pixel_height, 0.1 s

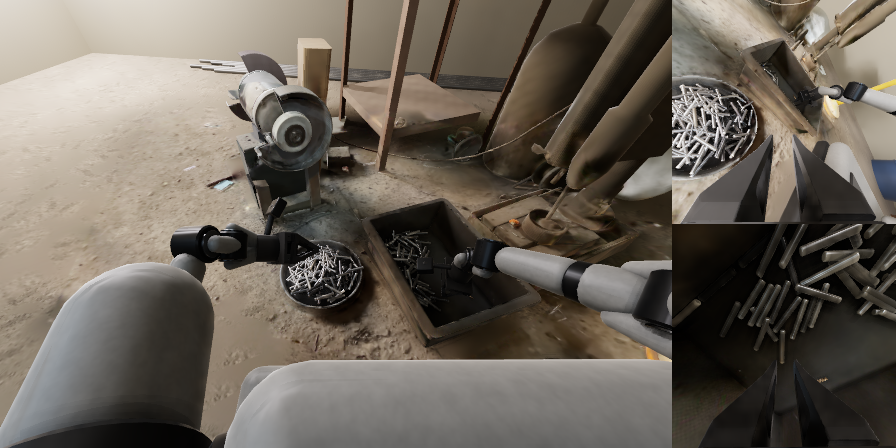R 309 697 406, -9 100 3, 24 0 97, 20. L -58 501 401, 83 45 33, 56 -68 -48, 23. Base. Camera 748, 0 72 69, 100 0 0

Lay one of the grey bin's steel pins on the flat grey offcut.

R446291050500500500501 L312250247500500500501 B500500500
